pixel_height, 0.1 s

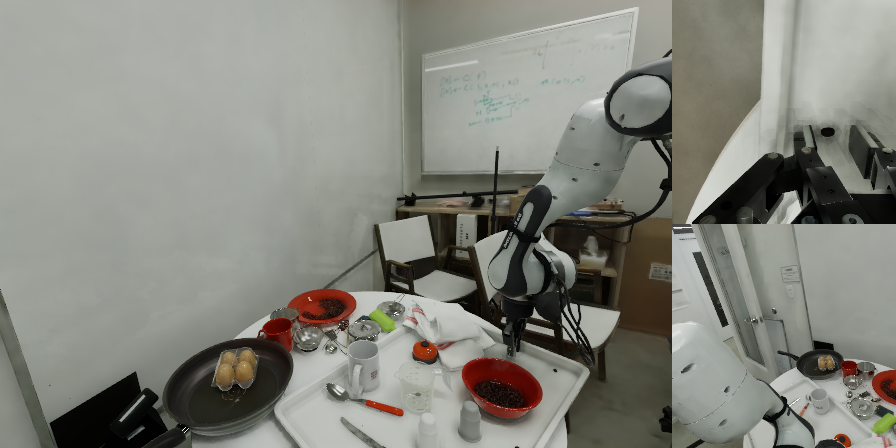R 449 580 776, -1 100 0, -72 -1 -69, 32. Camera 606, -2 24 97, 100 6 0

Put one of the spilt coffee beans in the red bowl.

R513350024500500500501
